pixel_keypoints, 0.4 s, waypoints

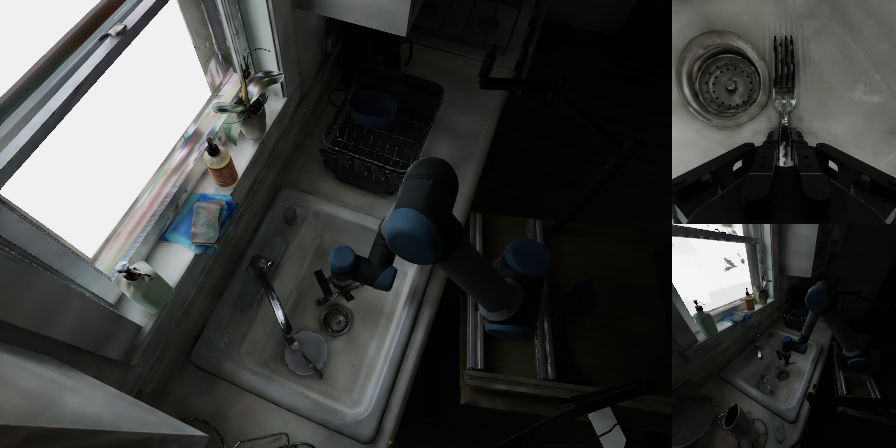R 24 227 1467, 2 46 89, -41 -81 42, 10. Camera 1249, -2 -45 -89

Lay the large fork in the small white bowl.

R506576466506602467505593466
